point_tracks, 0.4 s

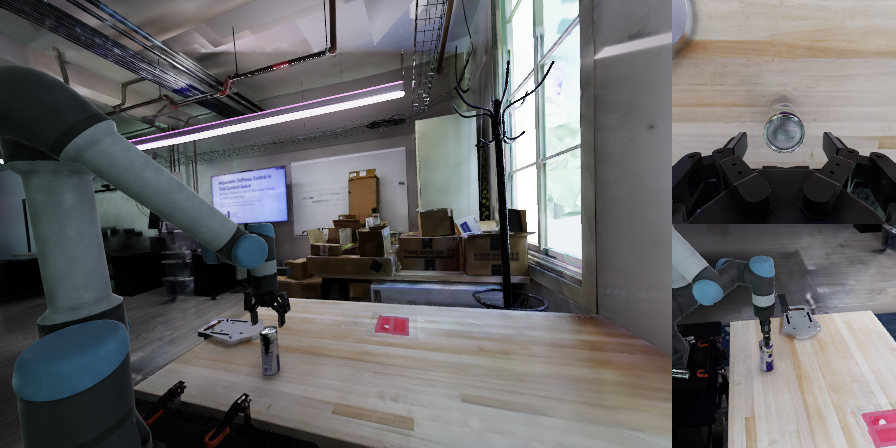R -206 302 710, 6 100 4, 95 -5 -30, 85. Camera 473, -6 -100 -4
0: (265.1, 284.3, 0.706)
1: (253.4, 322.0, 0.726)
2: (283.3, 324.8, 0.694)

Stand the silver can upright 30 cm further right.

0: (266.0, 292.6, 0.709)
1: (255.5, 329.9, 0.729)
2: (283.0, 332.8, 0.699)
